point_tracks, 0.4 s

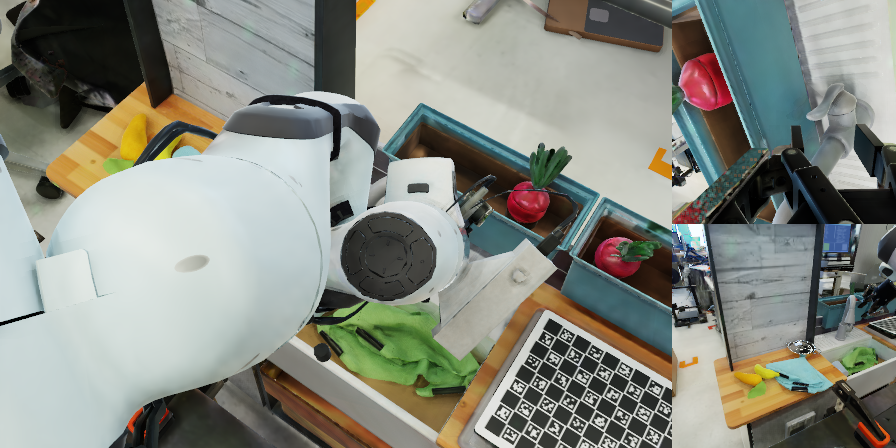R 140 23 847, 30 -1 95, -66 72 21, 40. Camera 876, 0 -53 -85
0: (433.5, 246.1, 0.733)
1: (466.6, 224.8, 0.841)
2: (432.7, 259.9, 0.854)

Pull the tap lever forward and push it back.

0: (434.7, 246.6, 0.734)
1: (468.1, 225.6, 0.842)
2: (434.4, 260.8, 0.855)
